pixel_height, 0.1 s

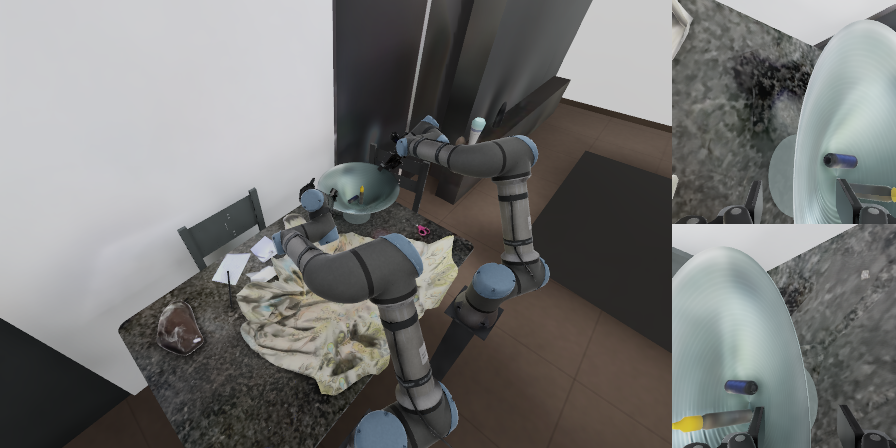R 219 887 1236, -68 70 -21, 52 67 53, 52. L -31 884 977, 19 70 69, 52 -66 54, 53. Camera 1066, -1 72 70, 100 1 0

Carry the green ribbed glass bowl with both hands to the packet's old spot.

R381171174500500500461 L331205178500500500461
